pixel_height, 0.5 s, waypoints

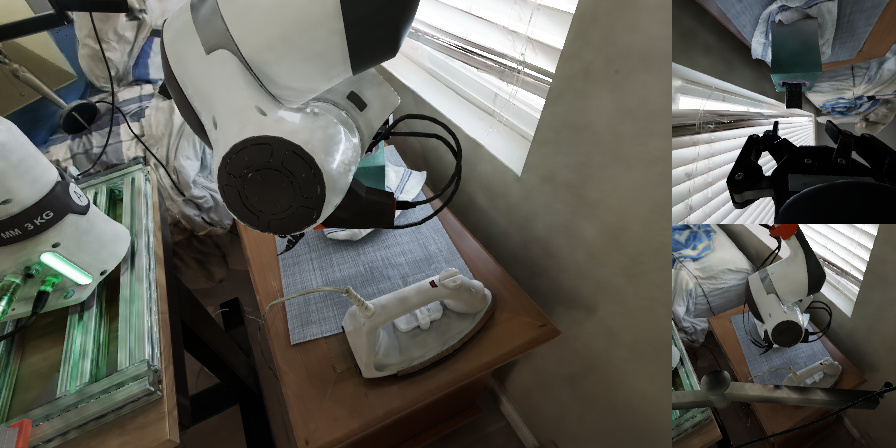R -29 290 465, 8 44 89, -100 0 9, 82. Camera 542, -10 74 67, 99 14 0

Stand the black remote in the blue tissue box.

done
